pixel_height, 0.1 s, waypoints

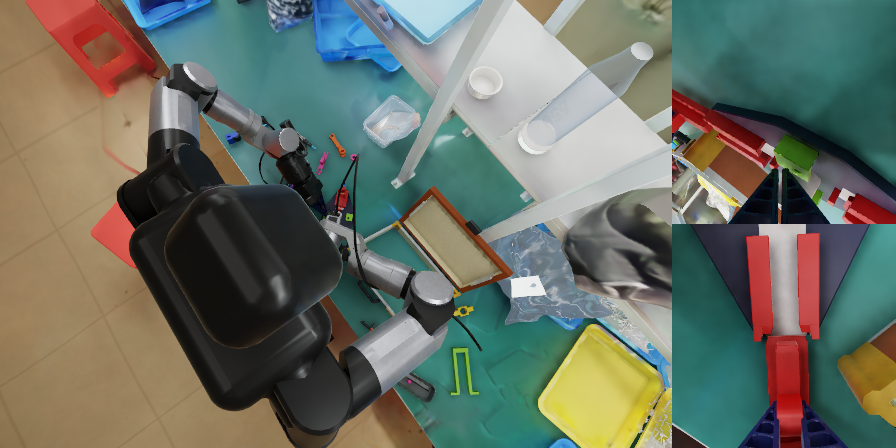R -22 1010 135, 3 99 13, 98 0 -20, 14. L -40 1011 270, 42 69 -59, 22 56 80, 5. Camera 1044, 0 97 23, 100 0 0

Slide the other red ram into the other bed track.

R330252035501499500495 L324214029501499502502
